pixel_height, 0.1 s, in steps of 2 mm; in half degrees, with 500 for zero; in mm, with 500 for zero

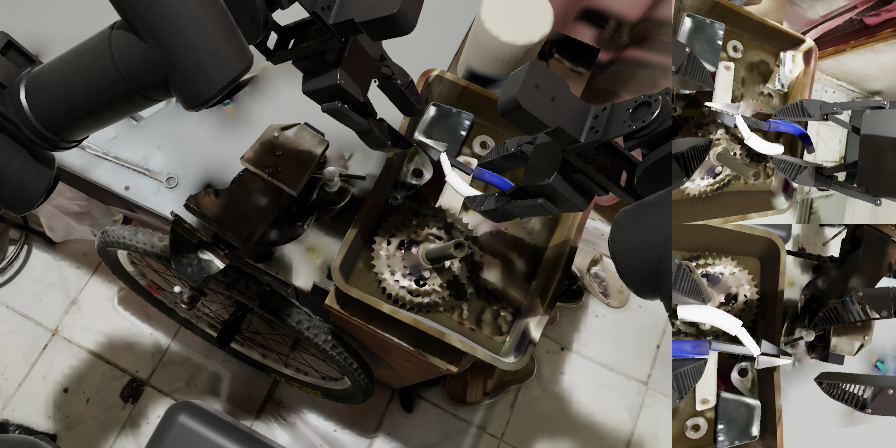R 183 613 249, -43 88 18, 40 0 92, 44. L 87 582 309, 64 74 -20, -30 0 -95, 41. Camera 1569, 1 95 31, 100 -1 0

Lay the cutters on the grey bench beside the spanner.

R484185478500500500456 L410131491500500500501
